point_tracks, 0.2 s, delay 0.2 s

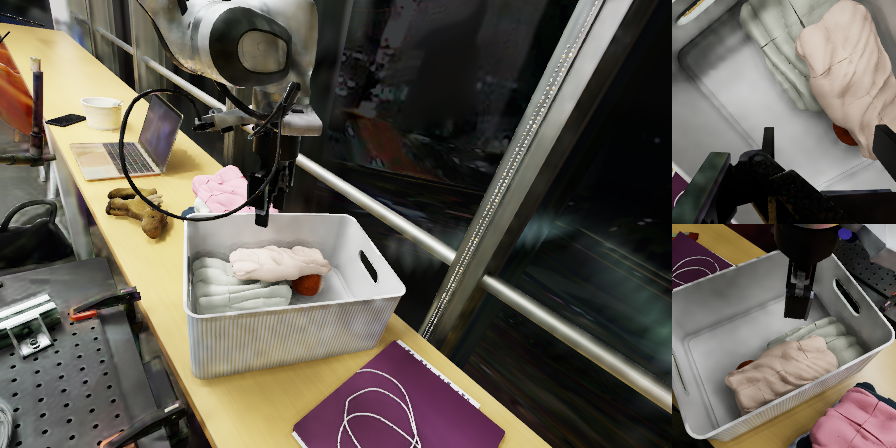R -121 -17 619, -17 87 46, 23 -42 88, 72. Camera 548, 21 -84 -49
0: (276.1, 151.6, 0.563)
1: (259.8, 225.2, 0.578)
2: (279.8, 205.2, 0.659)

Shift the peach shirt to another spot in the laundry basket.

0: (290.0, 160.9, 0.583)
1: (268.7, 229.9, 0.602)
2: (292.5, 211.1, 0.681)
